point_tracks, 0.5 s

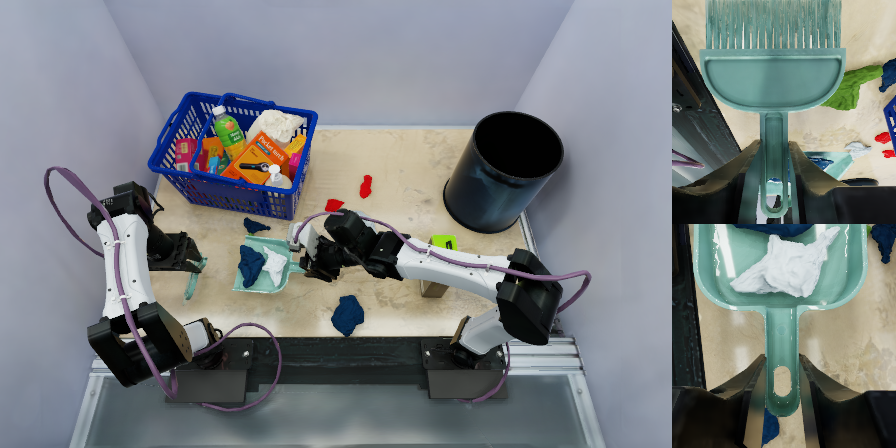R -65 103 880, -80 20 57, 11 -88 47, 26. L -324 94 859, 8 46 88, 5 -89 46, 21. Camera 978, 1 -48 -88
0: (350.1, 260.7, 0.812)
1: (306.7, 277.2, 0.869)
2: (309.6, 259.1, 0.891)
10: (169.9, 243.3, 0.753)
11: (196.6, 256.8, 0.869)
12: (192.6, 273.7, 0.850)

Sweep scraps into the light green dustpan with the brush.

0: (380.4, 262.2, 0.782)
1: (335.0, 268.4, 0.853)
2: (337.4, 260.5, 0.863)
10: (170.7, 241.3, 0.743)
11: (193.3, 256.1, 0.857)
12: (190.5, 264.4, 0.849)
